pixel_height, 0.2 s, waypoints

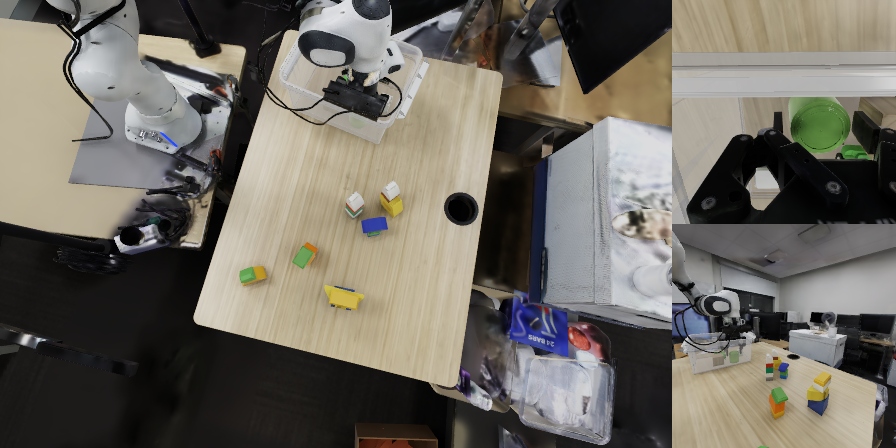R 65 823 503, 1 100 -1, -91 1 42, 68. Camera 876, 0 98 22, 100 0 0

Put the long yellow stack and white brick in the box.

R360102106500501501499
